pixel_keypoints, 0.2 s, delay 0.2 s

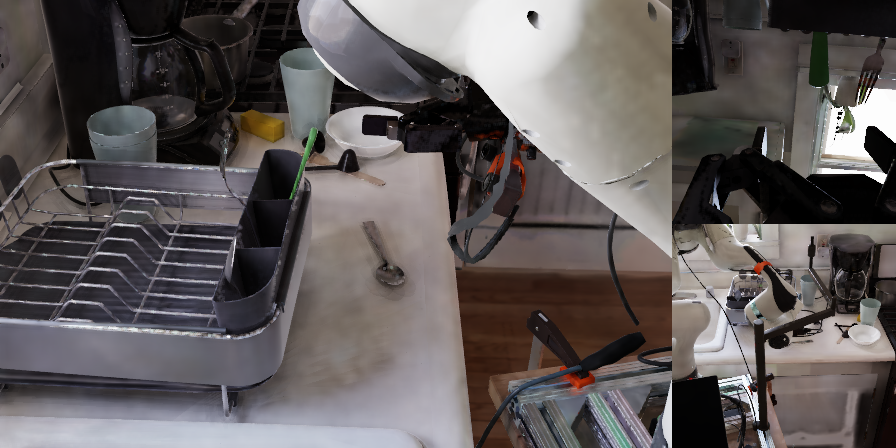R 31 -132 978, -99 -5 9, -11 60 -80, 87. Camera 669, 0 -84 -55

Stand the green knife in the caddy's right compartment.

R637326494529291494524359491
